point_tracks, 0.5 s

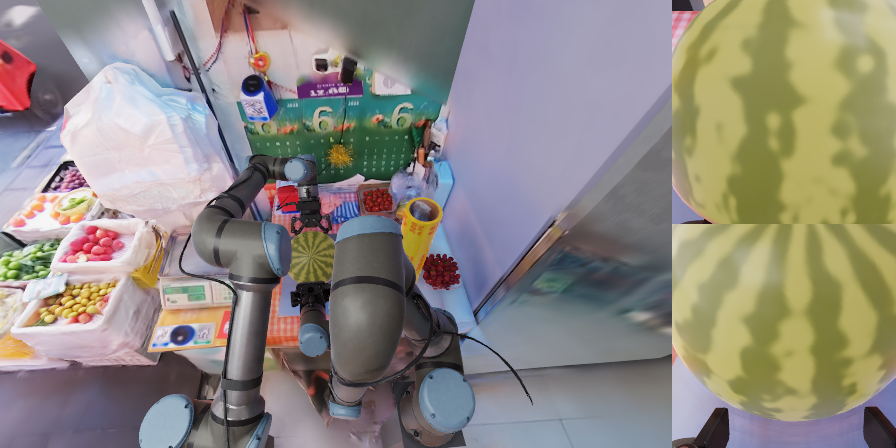R -77 217 1068, -5 -27 96, 100 -7 4, 88. L -87 73 1146, 6 99 12, -100 7 -3, 87. Camera 1166, -2 -62 -78
0: (313.3, 304.6, 0.953)
1: (298.4, 287.7, 1.066)
2: (329.3, 285.2, 1.070)
10: (310.3, 211.5, 1.131)
11: (298.3, 244.5, 1.144)
12: (327.0, 242.5, 1.147)

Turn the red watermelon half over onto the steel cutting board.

0: (313.3, 302.7, 0.957)
1: (298.5, 286.1, 1.070)
2: (329.2, 283.6, 1.074)
10: (310.3, 212.7, 1.145)
11: (298.9, 243.8, 1.178)
12: (326.8, 241.9, 1.181)
